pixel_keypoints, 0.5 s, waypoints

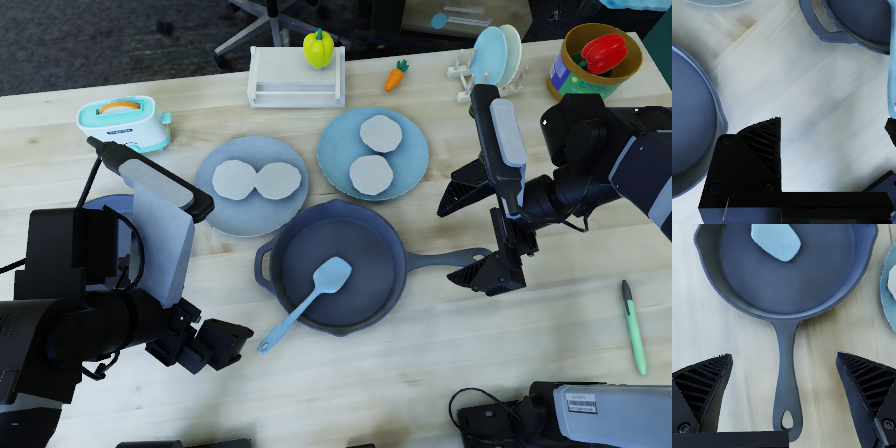R 157 24 578, -65 37 67, -2 -88 47, 93. L -169 104 531, 26 9 96, 84 47 -27, 94. Camera 655, 0 -41 -91

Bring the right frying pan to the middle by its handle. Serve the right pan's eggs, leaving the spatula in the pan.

R694473488618582491605468491 L287637471398662465332585481
